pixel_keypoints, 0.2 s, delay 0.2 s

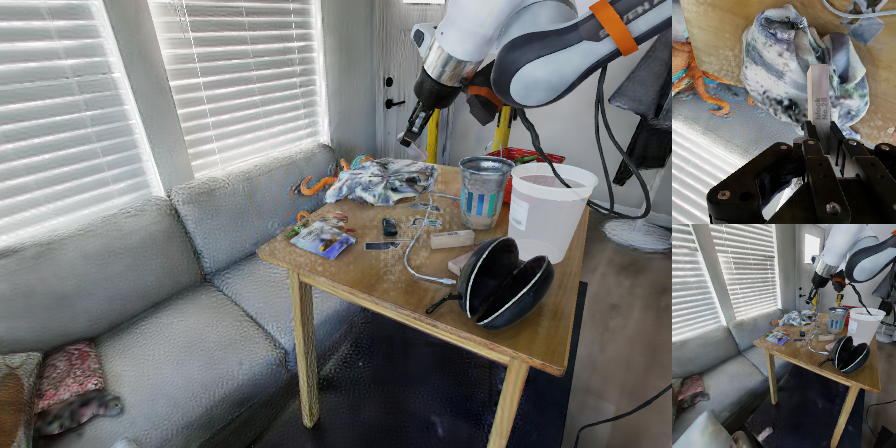R 150 -178 721, -20 46 86, -39 77 -50, 15. Camera 345, -6 -88 -47

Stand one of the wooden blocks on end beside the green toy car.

R589322427567379441560386455
